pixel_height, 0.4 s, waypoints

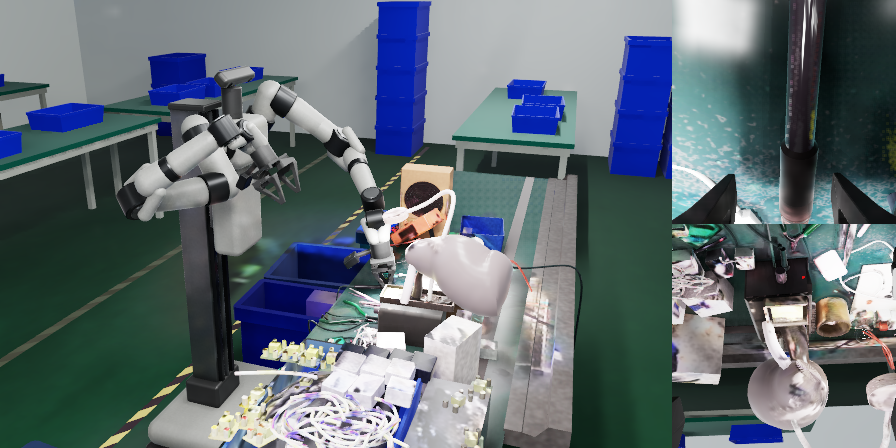R -119 478 1535, 55 82 -18, 35 -4 93, 90. L 147 791 1667, 19 98 -2, 5 1 100, 41. Camera 814, 0 34 94, 100 0 0

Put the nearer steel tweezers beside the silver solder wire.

R289194336500500500499 L382270066500505499501
